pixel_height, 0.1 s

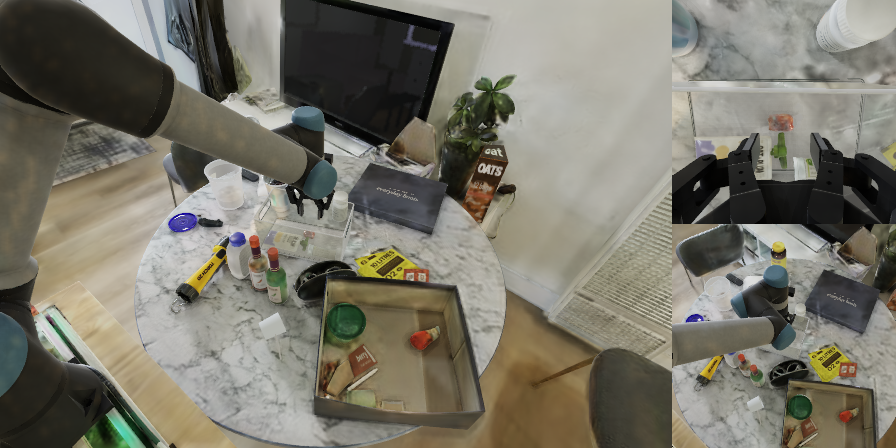R -48 625 717, 1 100 0, 97 -1 -22, 46. Camera 729, 3 68 73, 100 -4 0

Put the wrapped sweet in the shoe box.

R310220076499500501501
